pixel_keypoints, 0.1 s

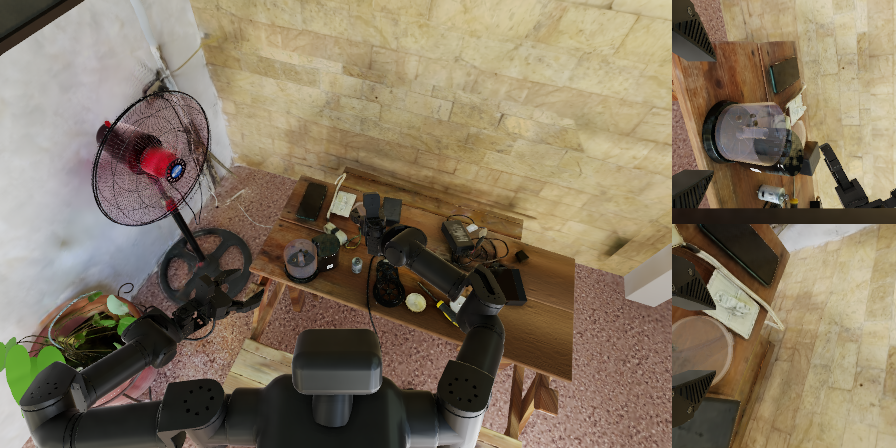R 104 -47 1374, -10 -35 93, 99 -10 7, 58. L -257 176 1207, 57 -34 74, 77 54 -35, 99. Camera 1244, 1 -55 -83

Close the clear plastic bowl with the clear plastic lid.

R536498526518482524543479523 L389611500431600501407568499
